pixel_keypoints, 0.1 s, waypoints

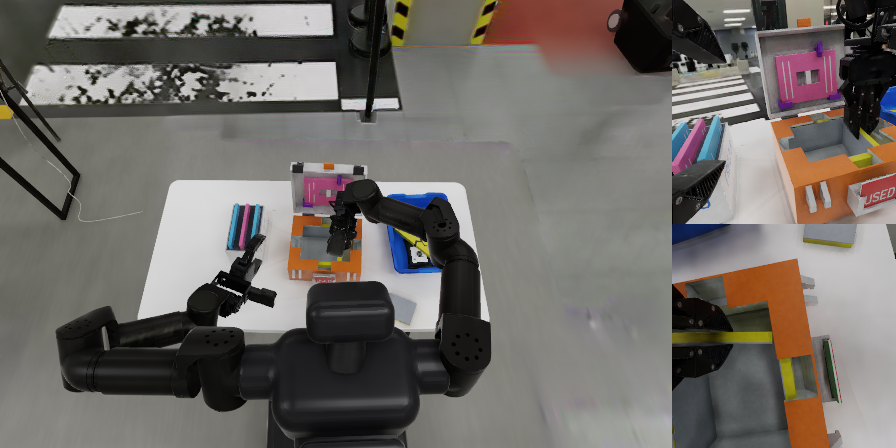R 21 74 1388, -2 50 87, -98 -19 8, 13. L -228 66 1245, 30 -56 77, -22 75 63, 101. Camera 1339, 2 -49 -87

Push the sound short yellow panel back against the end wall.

R509507500511531501505530500 L409568500425549498429511502
